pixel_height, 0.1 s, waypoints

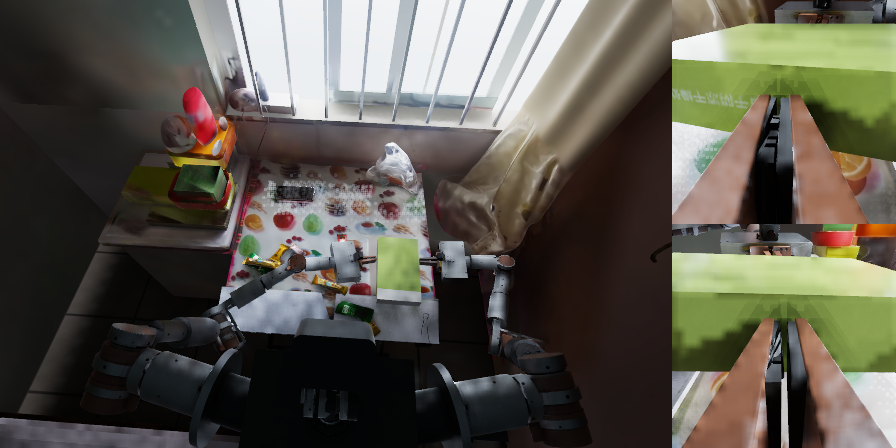R 331 1145 560, -98 15 8, 8 0 100, 2. L 145 1149 568, 97 16 17, 17 0 -99, 1. Camera 1249, 1 85 53, 100 -1 0

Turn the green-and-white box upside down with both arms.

R423261102500502498499 L372259097500501499502
